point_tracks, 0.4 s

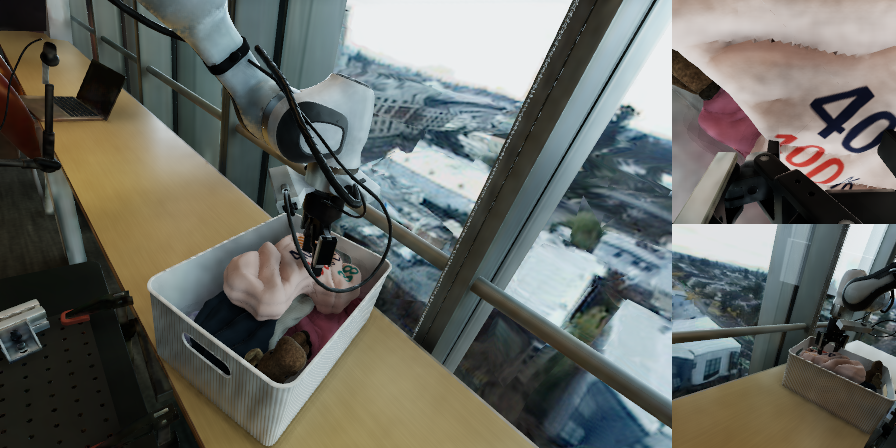R -51 76 667, -22 86 47, -27 -51 82, 72. Camera 552, 22 -85 -49
0: (322.9, 209.3, 0.611)
1: (315.8, 276.3, 0.629)
2: (306.3, 248.4, 0.704)

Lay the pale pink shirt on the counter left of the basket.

0: (320.4, 211.0, 0.612)
1: (311.1, 268.5, 0.655)
2: (307.3, 256.6, 0.686)
